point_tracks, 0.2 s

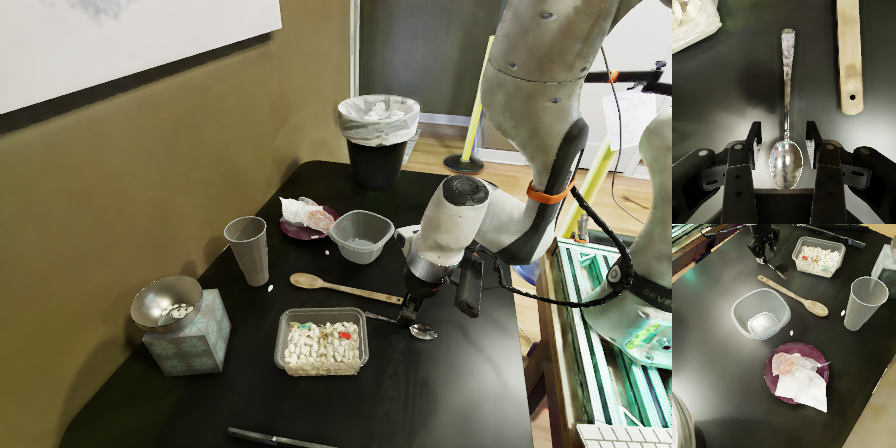R 150 203 716, -13 75 65, 41 -56 72, 43. Camera 641, -4 -80 -60
0: (420.8, 281.8, 0.638)
1: (400.7, 327.5, 0.694)
2: (408.2, 305.7, 0.739)

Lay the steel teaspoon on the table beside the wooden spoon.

0: (434.6, 251.0, 0.587)
1: (409.7, 309.6, 0.630)
2: (420.7, 275.8, 0.700)
